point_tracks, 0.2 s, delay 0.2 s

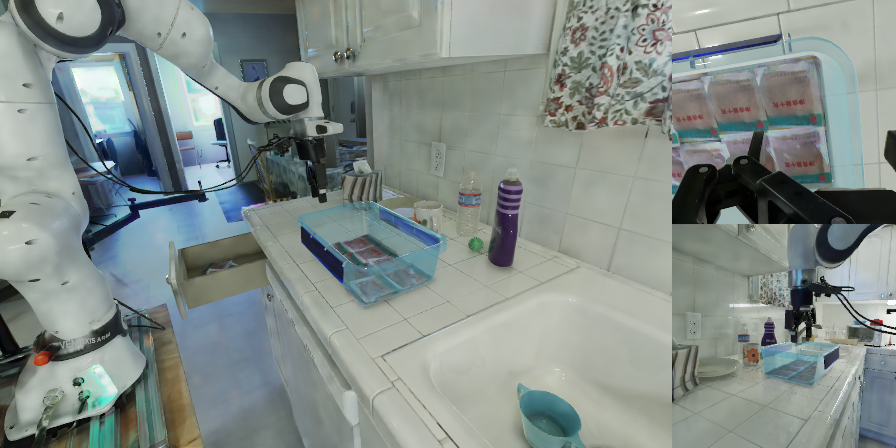R -46 -66 908, 13 96 26, -27 -22 94, 88. Camera 438, -7 -92 -38
0: (313.0, 156.5, 0.877)
1: (323.9, 203.4, 0.858)
2: (315.4, 197.5, 0.959)

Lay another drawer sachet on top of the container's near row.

0: (302.6, 153.2, 0.927)
1: (309.1, 198.4, 0.911)
2: (304.2, 191.7, 1.012)
